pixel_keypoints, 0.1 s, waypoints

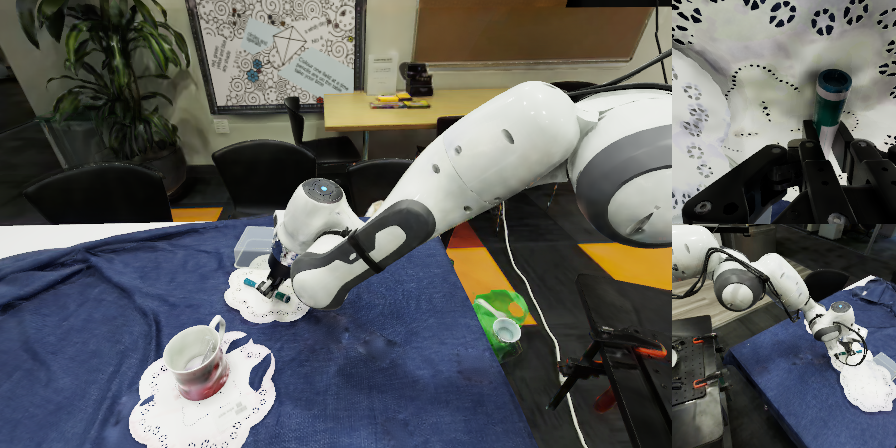R -153 158 769, -38 63 68, -49 49 -72, 17. Camera 579, -2 -83 -56

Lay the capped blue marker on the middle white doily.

R450555504440592496434601512
